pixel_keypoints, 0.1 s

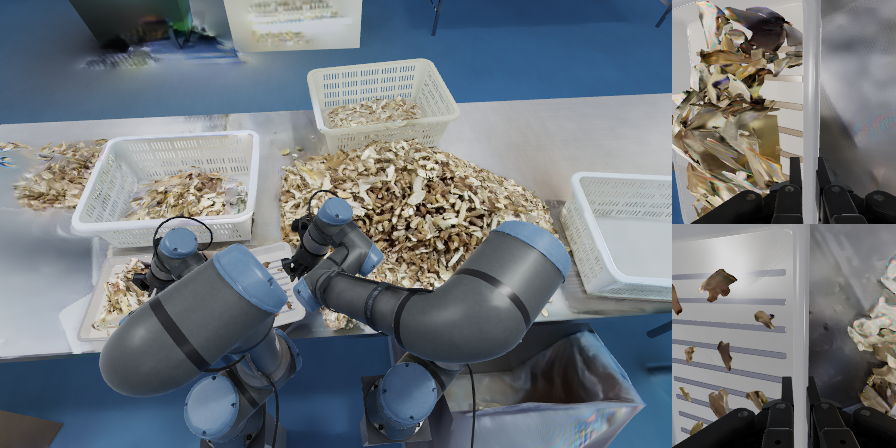R -120 155 1065, -40 61 69, 88 4 48, 10. L -523 198 1041, -54 50 67, 84 28 46, 10. Camera 1069, 0 -57 -82

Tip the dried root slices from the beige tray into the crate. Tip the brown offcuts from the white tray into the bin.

R495536477475570481481571477 L327568470321596469313594473
